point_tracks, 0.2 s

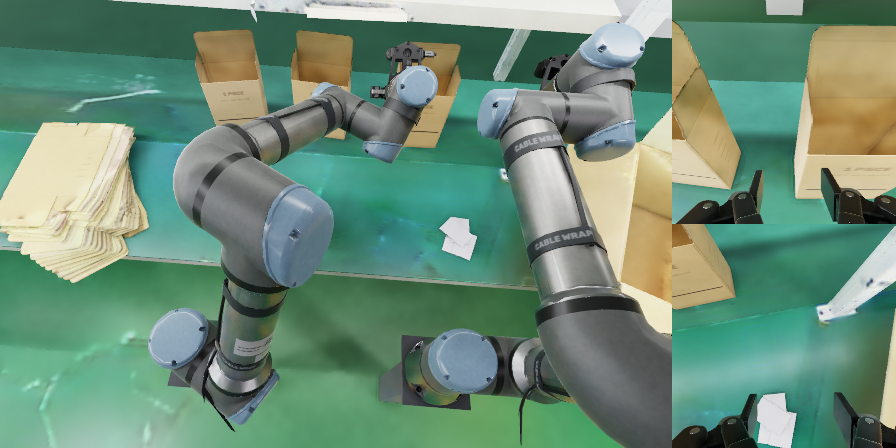R 427 -194 843, 4 23 97, 97 23 -9, 66. L 155 -351 983, 0 -29 96, 100 3 1, 53. Camera 955, 2 -47 -88
0: (547.5, 113.0, 0.726)
1: (501.4, 136.3, 0.847)
2: (539.2, 144.1, 0.839)
10: (400.8, 91.8, 0.868)
11: (406.6, 94.8, 0.983)
12: (379.8, 93.9, 0.983)

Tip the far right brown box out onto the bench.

0: (547.5, 112.9, 0.726)
1: (501.4, 136.3, 0.847)
2: (539.2, 144.1, 0.839)
10: (407.9, 89.5, 0.874)
11: (410.7, 92.7, 0.989)
12: (388.8, 91.9, 0.989)
